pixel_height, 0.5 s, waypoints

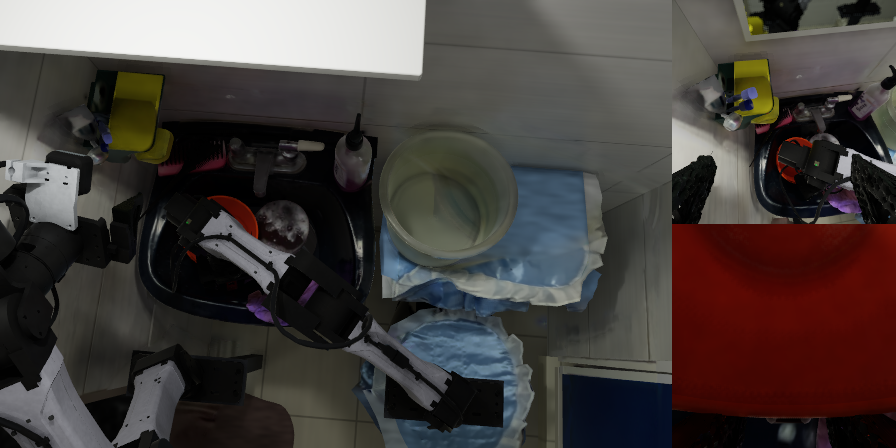R -211 1079 113, -6 94 -34, 96 14 23, 49. L -290 647 174, 17 65 74, 98 0 -22, 94. Camera 1139, 0 98 21, 100 0 0

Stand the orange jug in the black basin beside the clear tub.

R228279123505498501501 L100195492
